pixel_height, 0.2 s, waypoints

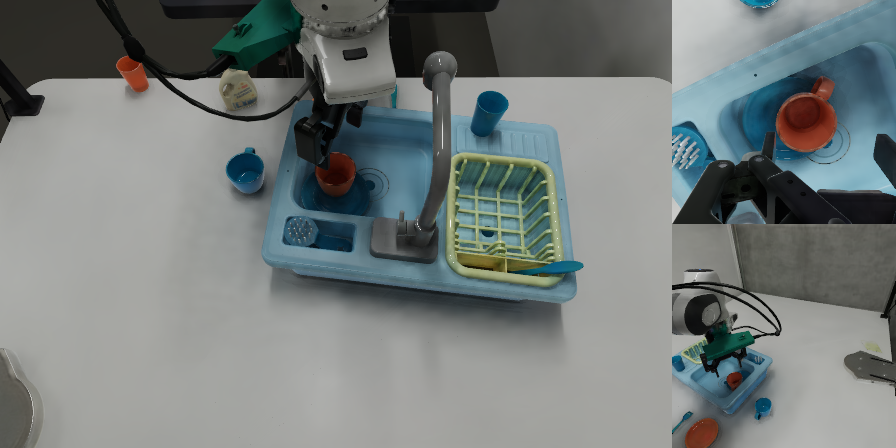R 1 458 356, -1 100 2, 53 -1 85, 78. Camera 590, 0 89 46, 100 0 0

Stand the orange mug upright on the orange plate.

R337147133498499499501
